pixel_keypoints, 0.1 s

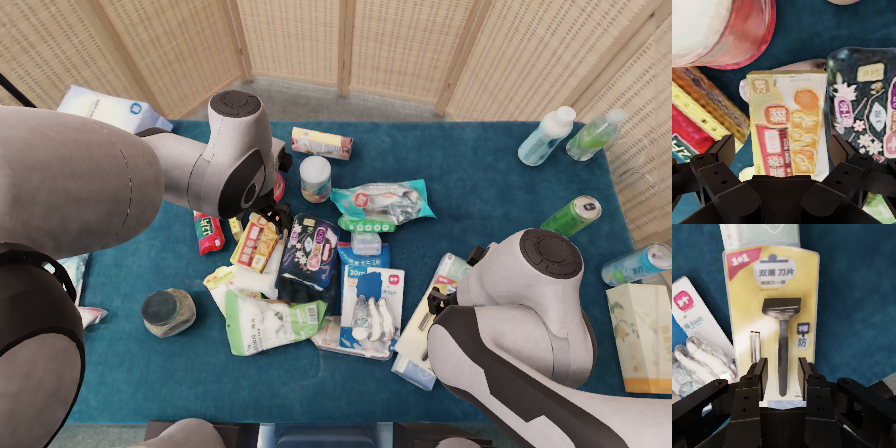R 209 186 724, -9 47 88, 83 52 -19, 28. L -160 -2 822, -7 50 86, 93 33 -12, 85. Camera 851, 2 -38 -93

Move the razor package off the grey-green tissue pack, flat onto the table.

R633626532598643527620664527 L421452527450512523406488524
